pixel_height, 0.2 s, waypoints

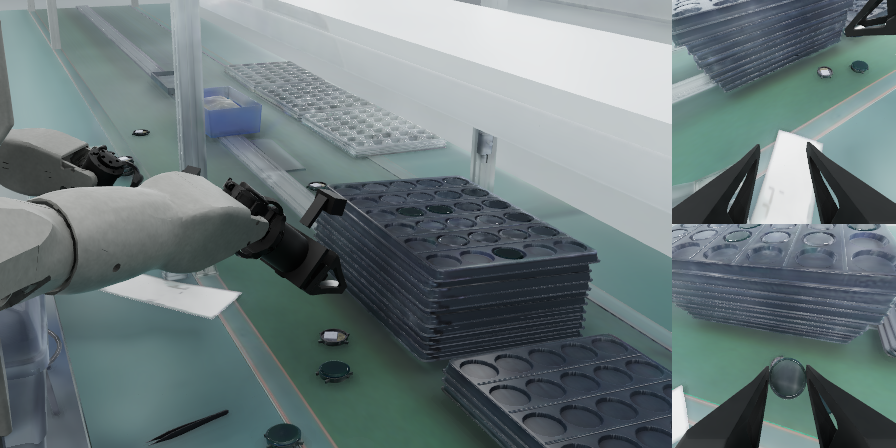R -8 522 1122, 58 67 47, 59 6 -81, 43. L -213 543 1294, 80 59 -6, -12 6 -99, 55. Camera 635, 0 36 93, 100 0 0

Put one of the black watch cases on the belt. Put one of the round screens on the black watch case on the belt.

R320300080500498500494 L185244093500499502501
